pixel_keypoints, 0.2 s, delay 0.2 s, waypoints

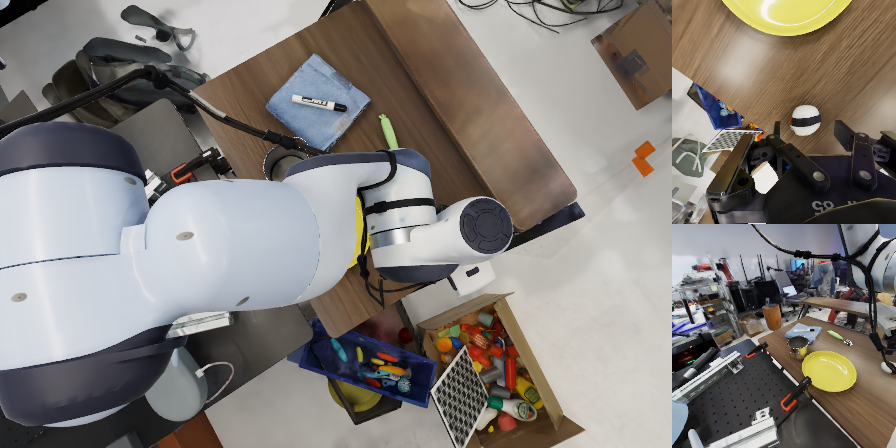R 180 50 856, -1 14 99, 33 -94 13, 71. Camera 906, 0 -14 -99

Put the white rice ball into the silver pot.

R604530527583567524595508523
